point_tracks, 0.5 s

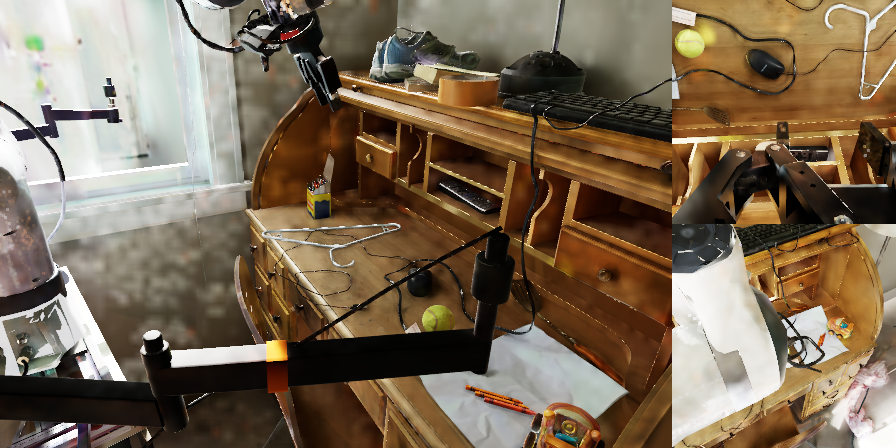R -10 -233 873, 36 76 54, -40 -39 83, 56. Camera 751, 0 -91 -41
0: (306.3, 42.2, 0.809)
1: (338.8, 106.6, 0.842)
2: (323.2, 99.8, 0.905)

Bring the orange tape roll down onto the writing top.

0: (342.3, 36.7, 0.804)
1: (381.1, 96.9, 0.837)
2: (362.8, 91.4, 0.901)
